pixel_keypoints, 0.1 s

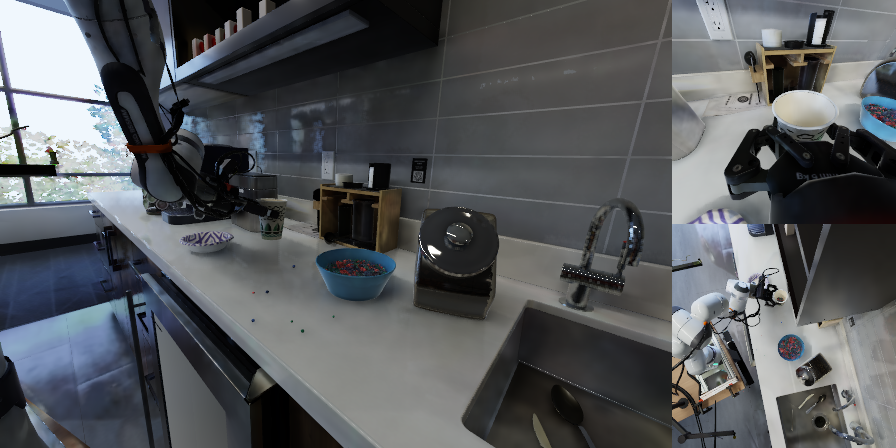R -182 -31 801, 81 28 51, 47 19 -86, 78. Camera 433, 3 -97 -23

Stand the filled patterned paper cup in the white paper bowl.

R384463490420477503431486500
